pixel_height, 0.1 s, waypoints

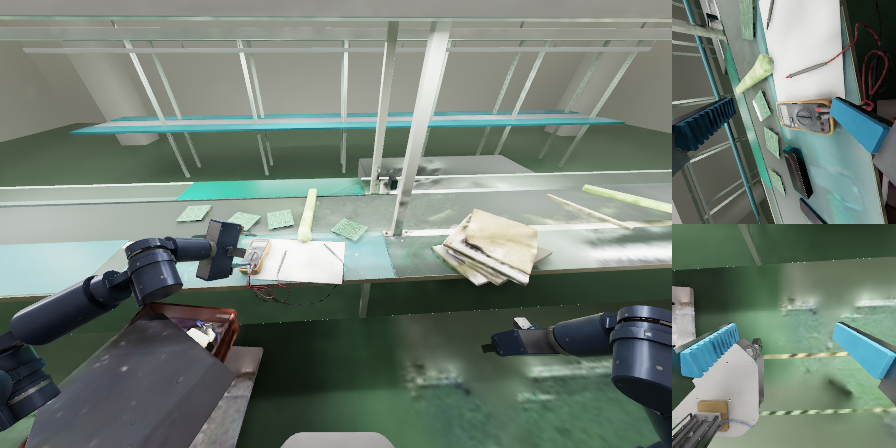R 424 575 237, -1 95 31, 100 1 2, 92. L -293 500 518, 28 66 69, -23 75 -62, 92. Base. Camera 675, 0 61 80, 100 0 0

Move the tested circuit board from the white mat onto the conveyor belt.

R506349099500500500500 L249249175500499500500 B513493490
